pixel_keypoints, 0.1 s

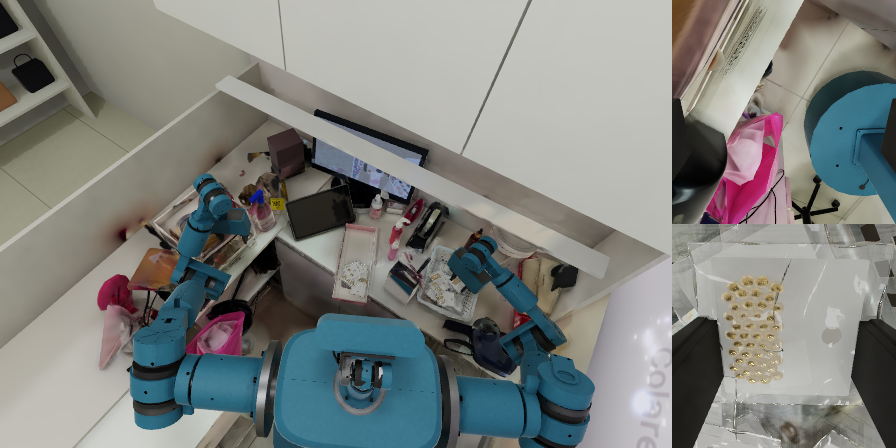R 448 217 1353, -1 52 85, 56 71 -43, 47. L -335 47 1211, 1 51 86, 99 9 -6, 72. Camera 1288, 2 -53 -85

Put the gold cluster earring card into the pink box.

R632567498616579497627597500 L389493500
